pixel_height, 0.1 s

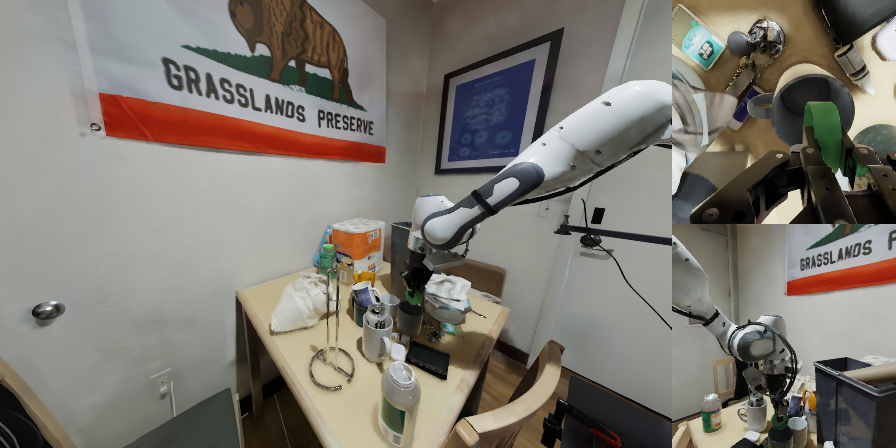R 281 379 618, -3 100 5, -92 0 -39, 18. Camera 533, 0 21 98, 100 -1 0

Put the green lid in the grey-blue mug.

R412299129503500501487
